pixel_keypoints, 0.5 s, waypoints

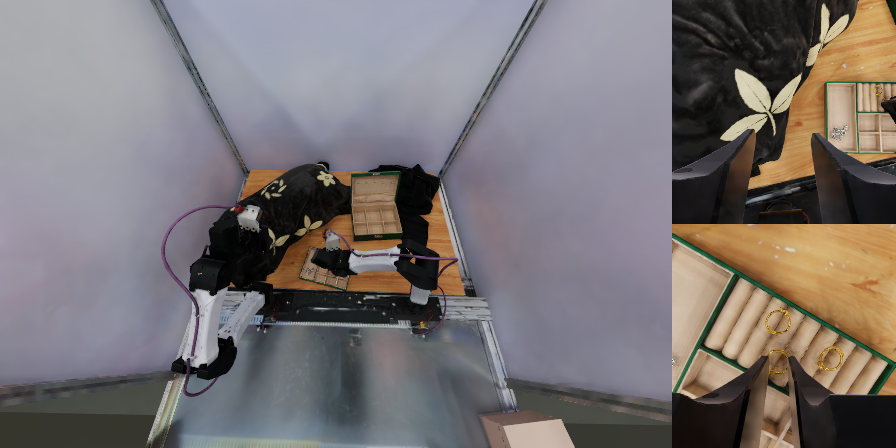R -12 162 960, -16 -17 97, 97 -23 11, 18. L -250 48 748, 23 -40 89, 97 20 -16, 45. Camera 949, -2 -51 -86

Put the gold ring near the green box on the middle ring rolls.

R502570499495555500500553498 L408548500436523501421518498
